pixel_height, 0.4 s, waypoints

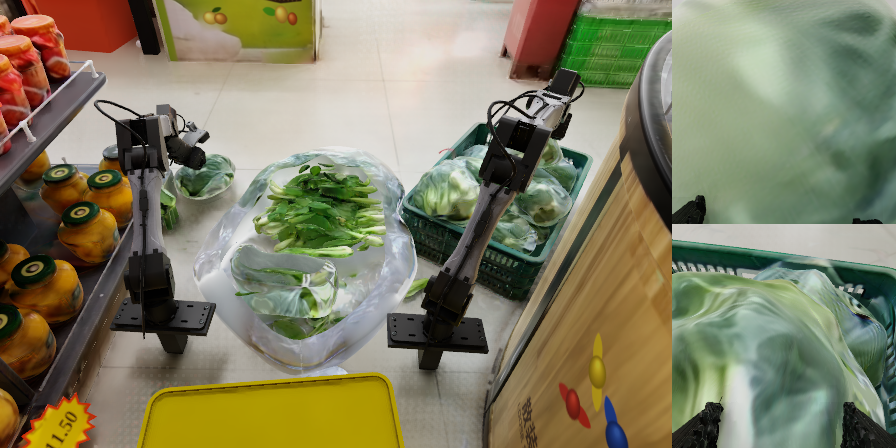R 587 587 1044, 39 61 69, 88 -2 -48, 50. L -438 801 1156, 26 84 48, 89 -1 -46, 44. Camera 917, 1 67 74, 100 -1 0

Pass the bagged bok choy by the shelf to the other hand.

R543129328500499505509 L200167110498500501484
